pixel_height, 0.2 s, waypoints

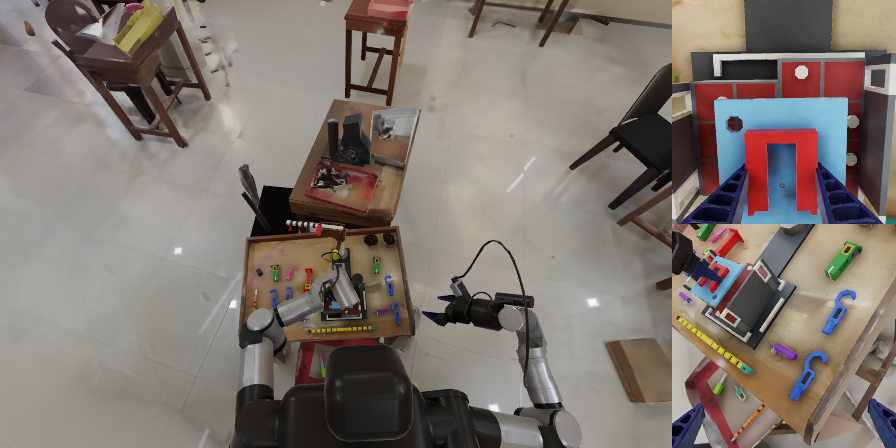R 319 1111 305, -68 63 38, 70 39 60, 103. L 0 1232 377, 0 97 25, 100 -1 5, 44. Camera 1338, -2 87 50, 100 2 0

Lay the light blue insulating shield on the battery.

R432305227500500500500 L343295101500500500456
